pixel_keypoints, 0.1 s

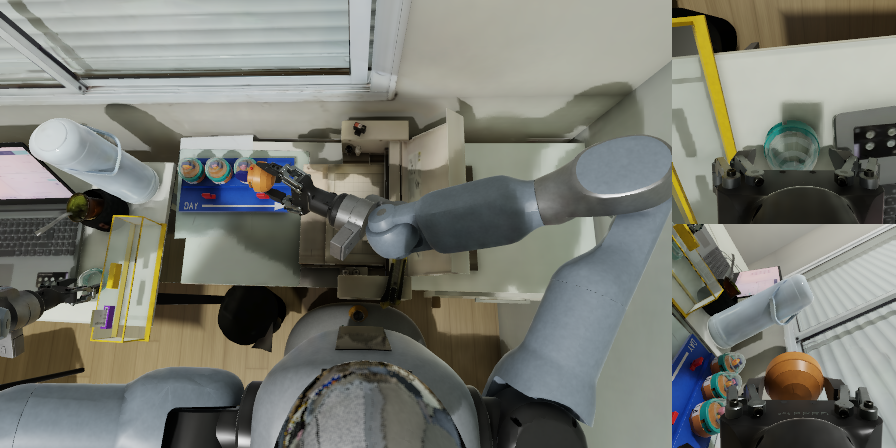R -153 -96 790, -88 -39 28, 3 -63 -77, 64. L -642 152 996, 9 -13 99, -99 -13 7, 80. Camera 1002, -5 -22 -97

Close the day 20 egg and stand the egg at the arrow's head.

R476462500428442481425418521 L220608507241582506274590507
